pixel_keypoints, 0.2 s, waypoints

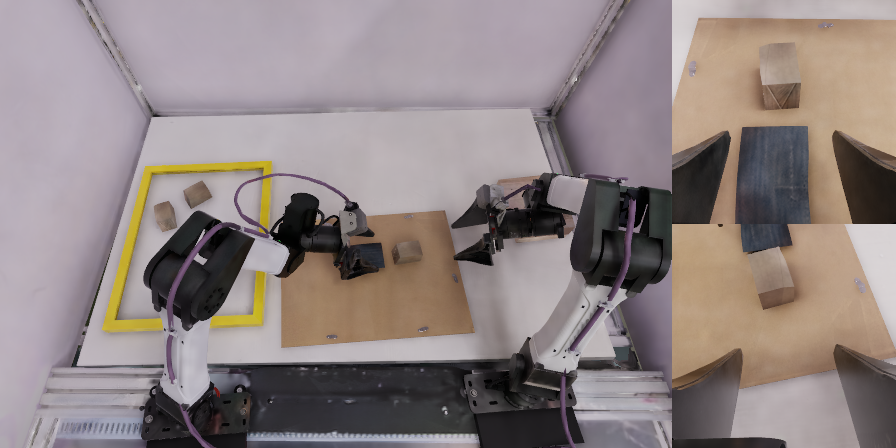R 269 34 891, -92 13 36, 9 -85 52, 76. L 79 57 900, 97 6 23, 7 85 -52, 85. Camera 856, -3 -51 -86

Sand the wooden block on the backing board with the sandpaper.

R680513500623550502620498498 L482533499537565503532507498
